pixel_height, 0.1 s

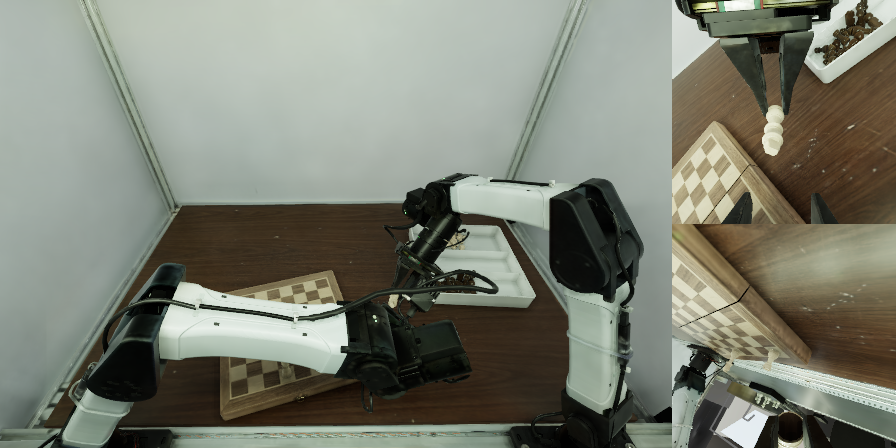R 126 535 435, -54 74 -41, 83 40 -38, 17. L 98 501 340, 20 56 80, 78 41 -48, 35. Camera 656, 0 63 78, 100 1 0

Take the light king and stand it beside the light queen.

R398291133496502503485 L393312165505498497501
